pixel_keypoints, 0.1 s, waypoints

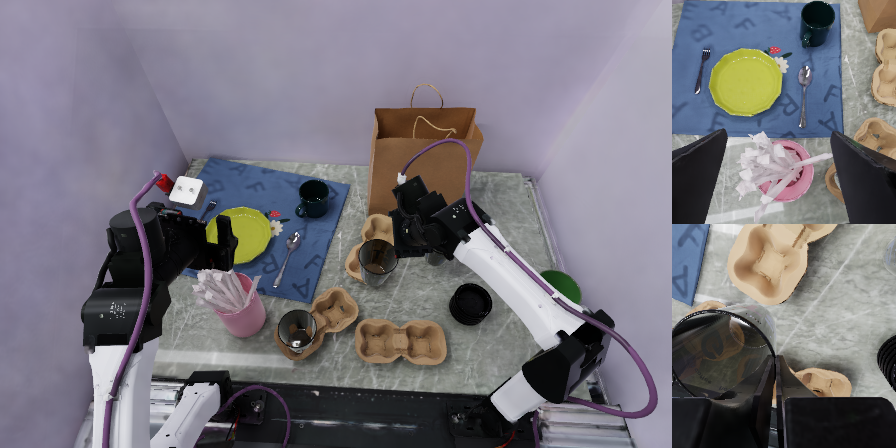R 136 60 827, -20 10 97, 98 -3 20, 4. L -231 21 692, 20 -48 85, 98 18 -13, 87. Camera 935, 0 -56 -83

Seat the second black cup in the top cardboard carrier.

R558556495535556497542555496 L340573501405525500349508502
